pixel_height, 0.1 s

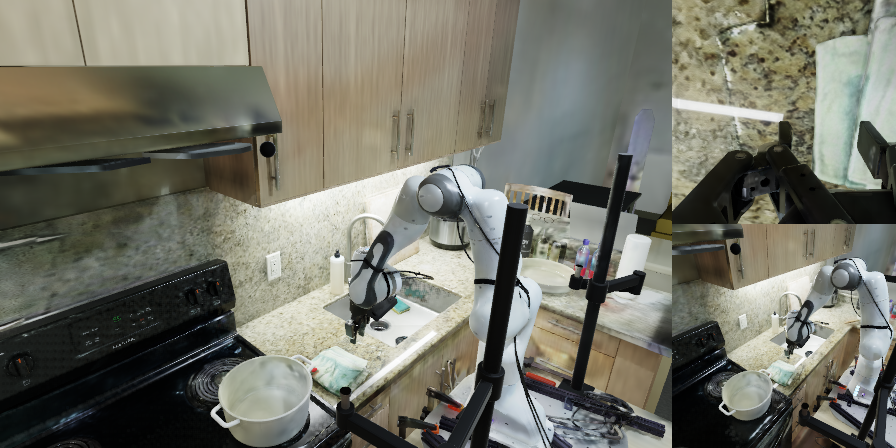R 75 895 1233, -5 100 4, -58 0 -81, 49. Camera 977, 0 36 93, 100 0 0

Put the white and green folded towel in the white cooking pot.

R357343056500500500499
